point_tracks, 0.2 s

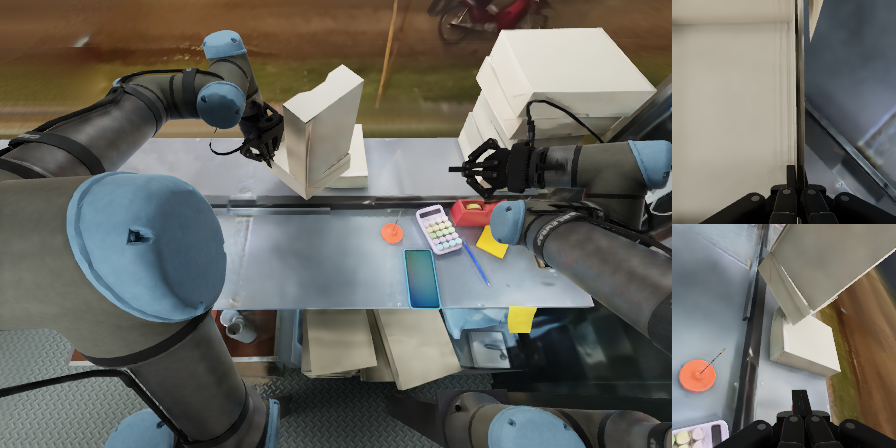R 274 -125 655, -70 -12 70, -1 -98 -18, 0. L -184 -172 801, 11 57 82, -69 63 -35, 2. Camera 737, -1 -49 -87
0: (514.9, 168.7, 0.571)
1: (454.9, 173.9, 0.657)
2: (455.5, 164.9, 0.653)
10: (256.1, 126.6, 0.703)
11: (267.3, 165.0, 0.797)
12: (273.5, 160.5, 0.805)

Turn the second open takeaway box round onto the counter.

0: (514.9, 168.8, 0.571)
1: (454.9, 174.0, 0.657)
2: (455.5, 165.0, 0.653)
10: (237.8, 143.8, 0.676)
11: (254.0, 180.6, 0.771)
12: (258.3, 175.3, 0.780)
